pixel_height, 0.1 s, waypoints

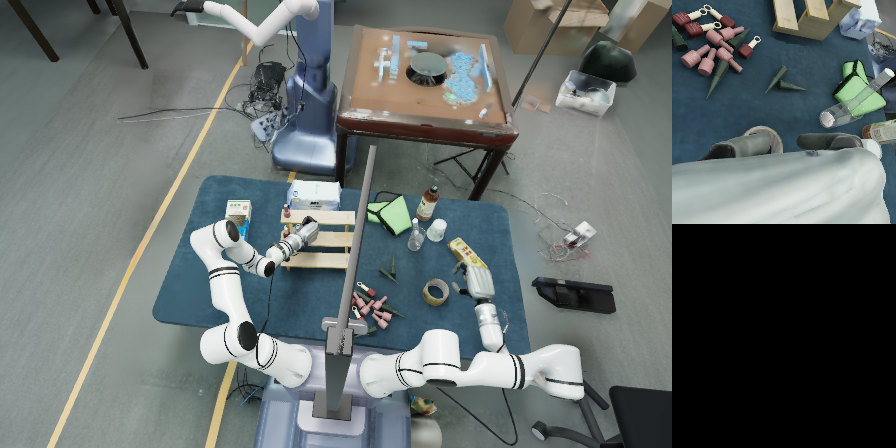R 423 1098 486, -51 75 42, 16 -40 90, 25, tips -3 100 121, -12 126 142, -19 82 91, -37 86 78, -52 84 64. L -123 1147 707, -49 54 68, 84 11 52, 11, tips -29 96 110, -25 109 150, -7 83 92, 3 93 75, 22 92 73. Camera 1327, 2 84 54, 100 -2 0

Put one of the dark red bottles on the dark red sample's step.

R455278230500500500506t500500499i500499500 L297229172500499502489i500500500
